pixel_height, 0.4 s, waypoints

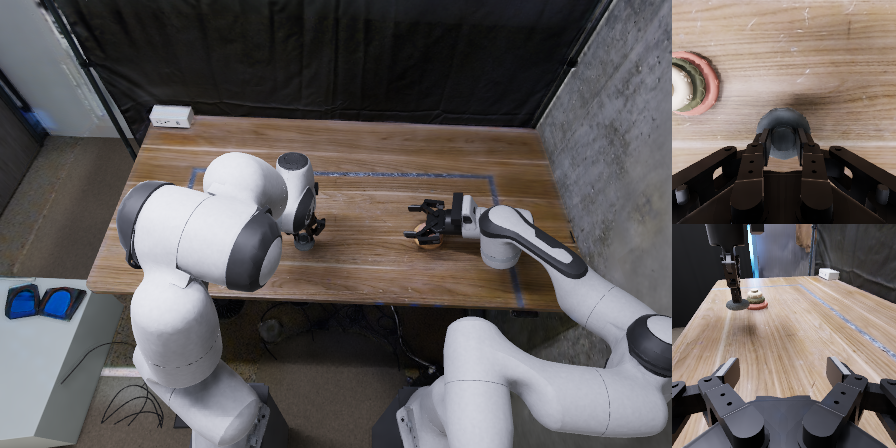R 236 1009 665, -92 32 23, 24 -1 97, 85. L -71 1025 617, 3 100 0, 100 -3 -3, 25. Camera 1114, 2 84 54, 100 -2 0

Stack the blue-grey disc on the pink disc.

R373223099498485494501 L320221119500499503475
